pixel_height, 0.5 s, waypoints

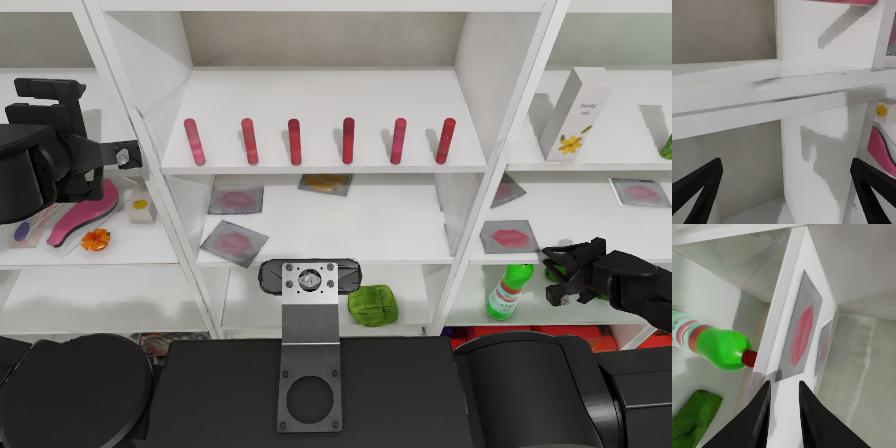R 405 687 506, -43 52 73, -27 -85 45, 21. L -317 377 476, 1 36 93, -2 93 -36, 99. Camera 715, 1 76 65, 100 -1 0

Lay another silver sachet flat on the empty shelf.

R551260037500501499493 L086128338500500500501
